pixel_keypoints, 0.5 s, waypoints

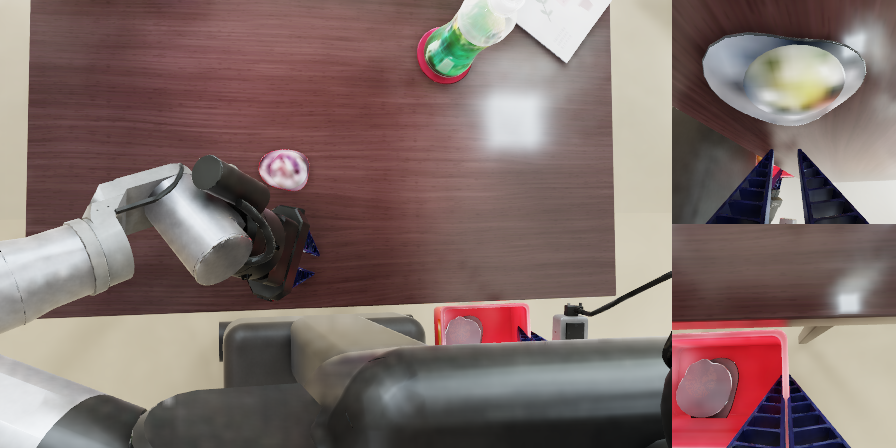R 302 173 959, -18 -47 87, 98 -2 19, 5. L -36 55 846, 35 20 92, 27 -96 11, 26. Camera 865, 18 -6 -98

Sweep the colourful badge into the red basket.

R722736500679660500691658500 L413533493458523495450575495
